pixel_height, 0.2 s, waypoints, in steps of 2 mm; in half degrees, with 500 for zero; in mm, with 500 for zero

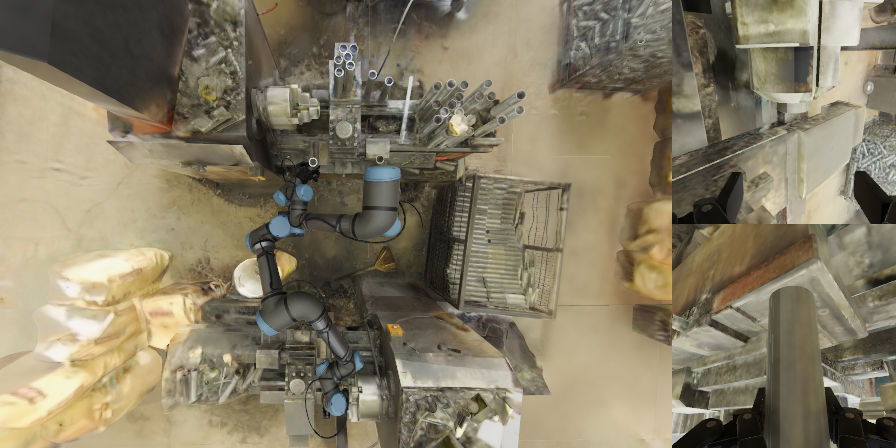R -106 1074 288, 46 58 67, -82 0 57, 46. L -52 984 -986, -20 73 -65, -3 -67 -74, 87. Camera 2105, 1 100 -4, 100 -1 0

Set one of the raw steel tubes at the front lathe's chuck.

R313162545500500500461 L325397561500500500501
